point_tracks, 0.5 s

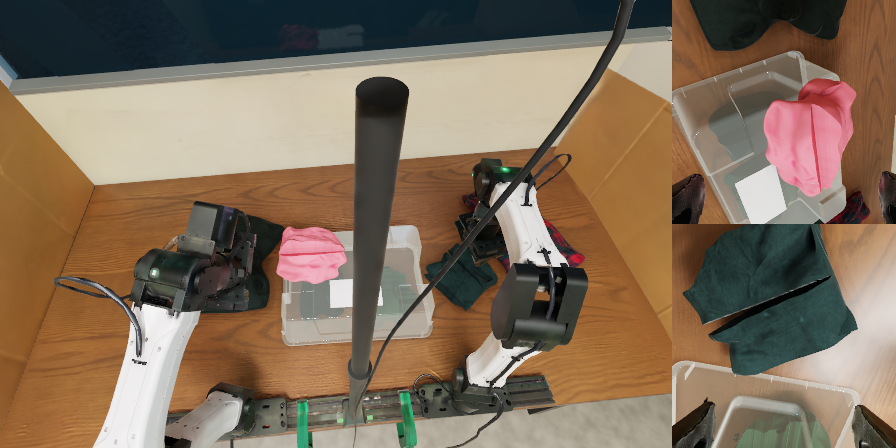R 324 65 851, 7 58 81, 24 78 -58, 65. L -173 84 681, 7 8 99, 11 -99 7, 84. Camera 925, -3 -56 -82
0: (486.0, 221.7, 0.754)
1: (464.7, 236.9, 0.876)
2: (481.0, 266.5, 0.827)
10: (219.9, 271.3, 0.562)
11: (248.4, 240.8, 0.685)
12: (241.5, 295.8, 0.677)

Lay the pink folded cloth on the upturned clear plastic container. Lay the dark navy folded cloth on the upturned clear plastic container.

0: (498.2, 217.2, 0.756)
1: (473.5, 232.8, 0.878)
2: (491.1, 262.1, 0.830)
10: (198.4, 280.8, 0.552)
11: (231.3, 244.5, 0.674)
12: (224.1, 304.9, 0.668)
